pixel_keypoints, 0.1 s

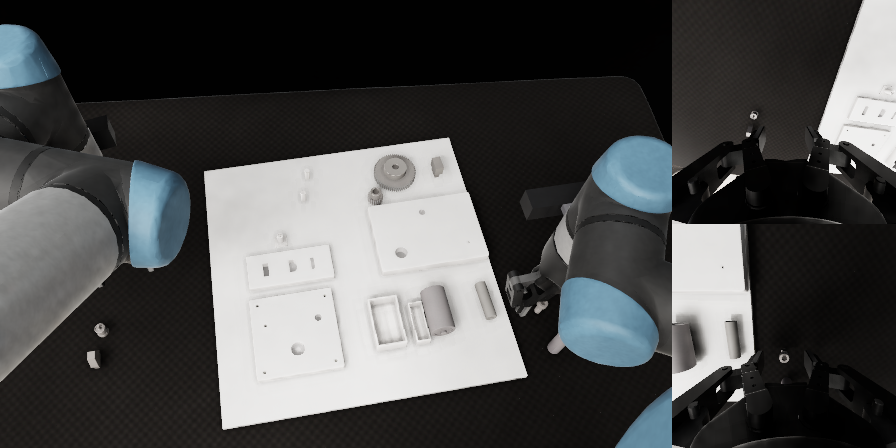R 270 99 778, 0 50 86, 99 -15 8, 51. L -255 50 718, 8 65 75, 94 -29 15, 51. Camera 760, 0 -50 -87

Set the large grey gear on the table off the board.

R744541481686613483736601483 L247459500315550500260575501
